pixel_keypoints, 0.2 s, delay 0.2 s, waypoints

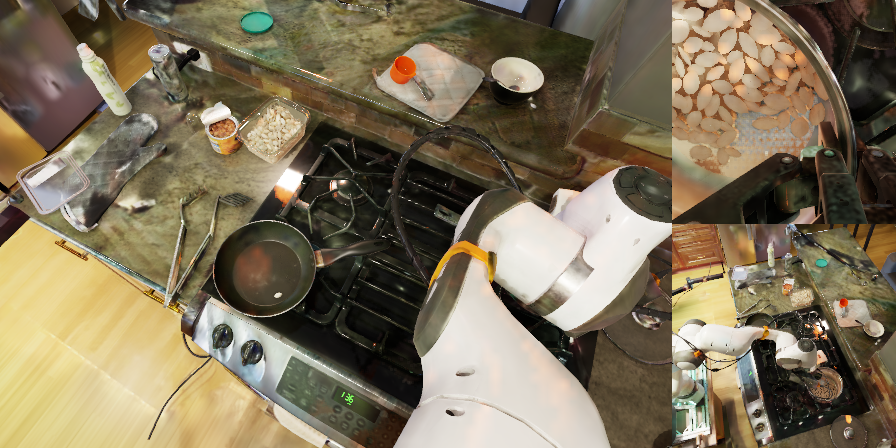R 339 107 661, 11 40 91, -92 40 -7, 8. Camera 987, 3 -47 -88

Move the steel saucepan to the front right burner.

R682620401668650406654649414
